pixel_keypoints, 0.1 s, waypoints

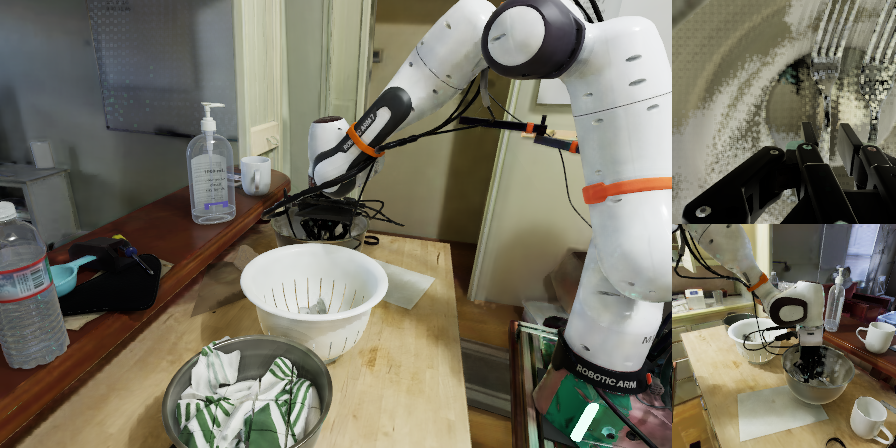R -27 67 1015, -2 87 49, -99 -10 13, 24. Camera 511, 5 -92 -38

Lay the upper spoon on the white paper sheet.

R491458475498522476485519475
